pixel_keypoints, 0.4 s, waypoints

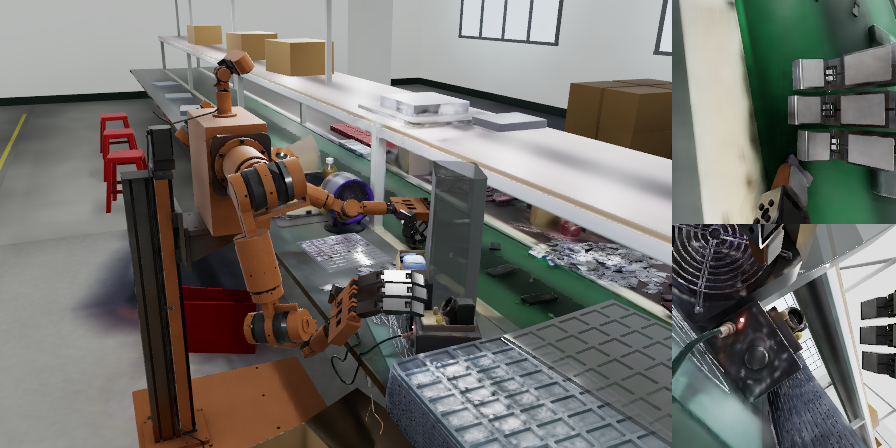R 158 201 1541, 88 19 44, -37 -30 88, 114, tips -129 -30 147, -226 -162 111, -205 -195 107, -177 -221 95. L 307 76 2290, -21 92 33, 47 -20 86, 14, tips -132 67 122, -115 86 111, -86 108 115, -64 133 105. Camera 860, 0 -94 -34

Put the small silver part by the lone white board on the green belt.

R521606500t500500500m501500501r500500500 L588486500580528499578530503t501499501i500500500m500500500r500500500
